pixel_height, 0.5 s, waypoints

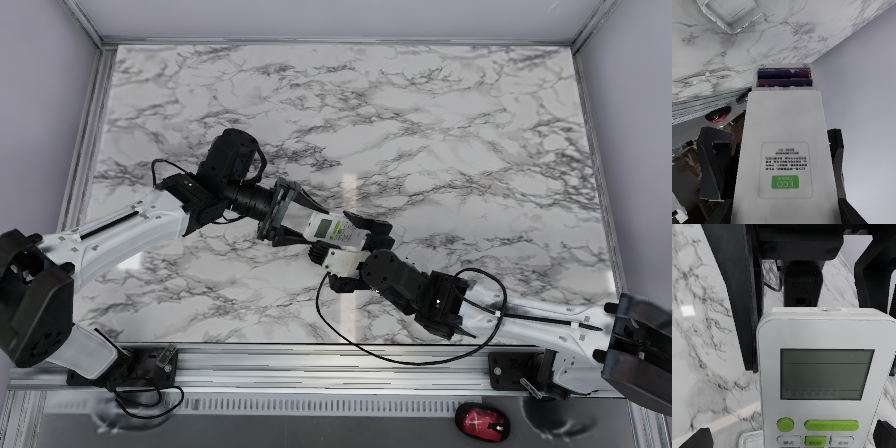R 6 745 206, -60 49 64, 38 -52 76, 92. L -37 710 222, 90 35 -26, 41 -50 76, 55. Camera 863, 0 95 30, 100 0 0

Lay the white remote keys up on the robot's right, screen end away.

R335232133501501506491 L315225153500500500490
